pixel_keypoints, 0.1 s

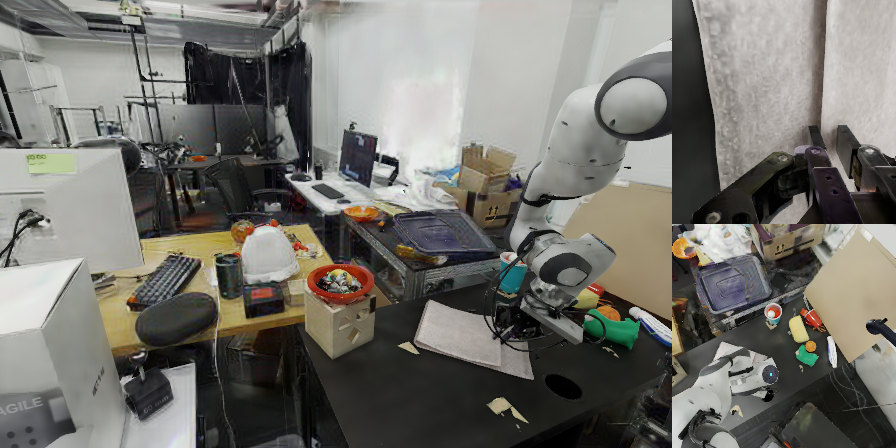R 446 307 883, -41 77 49, -81 -56 19, 14. Camera 618, 1 -94 -35

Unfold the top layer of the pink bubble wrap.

R694608486665655489658647486
